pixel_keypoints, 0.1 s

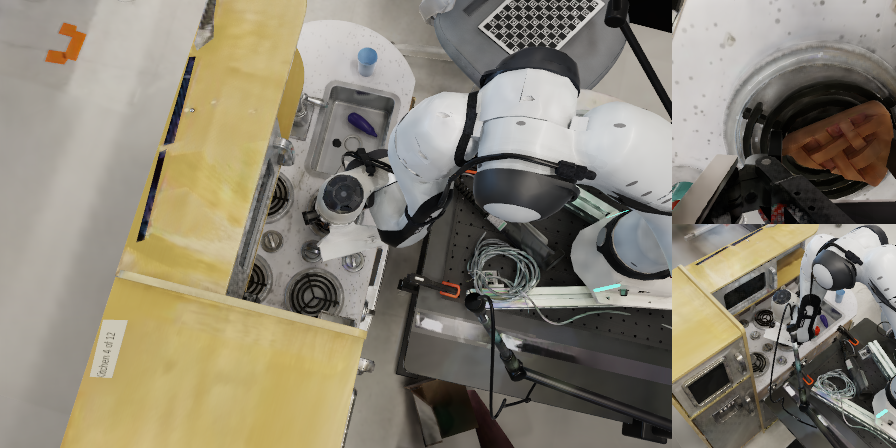R -6 -22 1368, -5 10 99, -96 27 -8, 67. Camera 1353, 1 -24 -97

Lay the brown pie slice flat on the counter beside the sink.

R500475497508481496488489498
